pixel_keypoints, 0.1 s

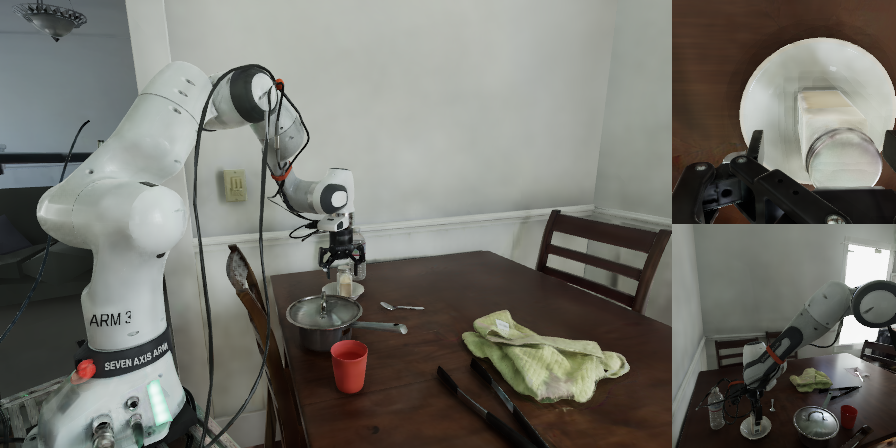R 19 172 1167, 2 98 22, 97 -8 24, 88. Camera 498, -3 -98 -22

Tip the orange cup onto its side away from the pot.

R505501476488558478524553481
